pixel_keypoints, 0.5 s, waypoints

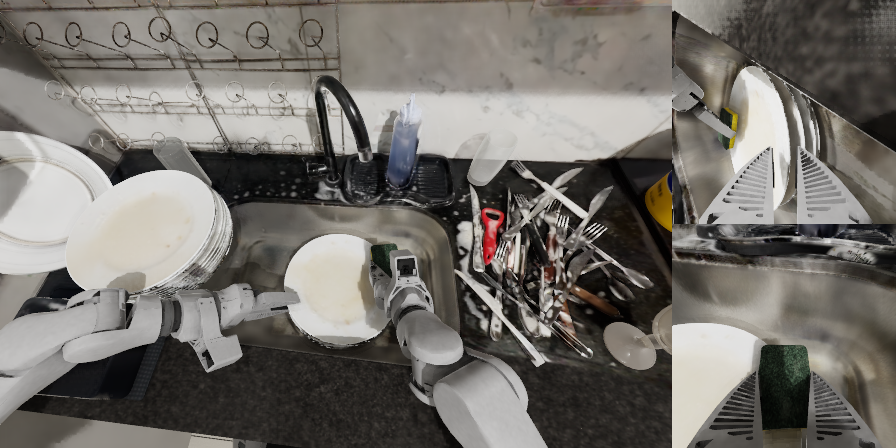R 129 103 690, -1 -23 97, 100 -10 -2, 64. L -106 181 627, 67 12 73, -64 60 48, 29. Camera 717, -6 -50 -87

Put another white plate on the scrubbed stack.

R559601509534572509564567509 L413624520452625519466608514
